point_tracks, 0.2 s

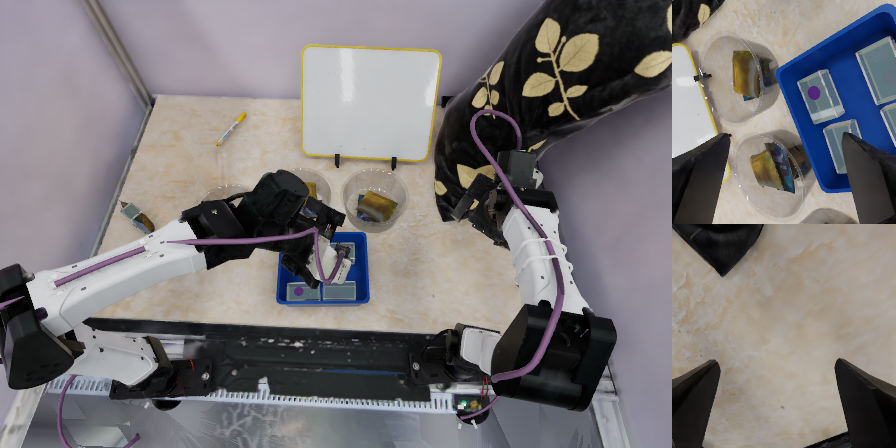R 311 7 835, 21 3 98, 82 54 -19, 86. L -17 28 733, 72 18 67, -36 92 13, 83. Camera 864, 0 -49 -87
0: (489.9, 225.8, 0.717)
1: (458.1, 214.2, 0.845)
2: (501.8, 240.8, 0.825)
10: (275.0, 227.8, 0.652)
11: (317.5, 263.6, 0.740)
12: (336.7, 213.6, 0.726)

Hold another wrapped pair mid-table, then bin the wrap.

0: (505.0, 235.5, 0.719)
1: (475.6, 222.4, 0.847)
2: (521.1, 249.3, 0.819)
10: (274.1, 224.5, 0.660)
11: (323.1, 254.5, 0.744)
12: (334.2, 202.2, 0.729)
